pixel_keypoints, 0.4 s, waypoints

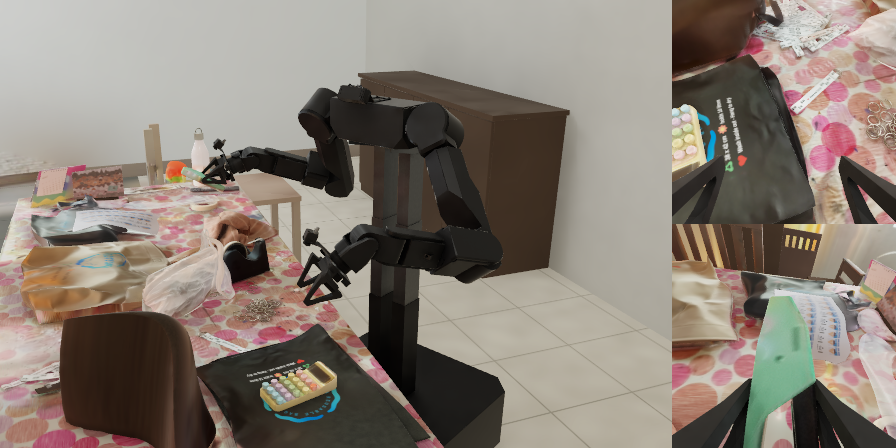R -438 -155 2179, -91 40 -10, -29 -46 84, 46. L -65 146 1417, -76 65 7, -20 -33 92, 89. Base. Camera 778, 0 -94 -34

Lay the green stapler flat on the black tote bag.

R408417479378443474374438454 L506517535467551548463578545 B500500500
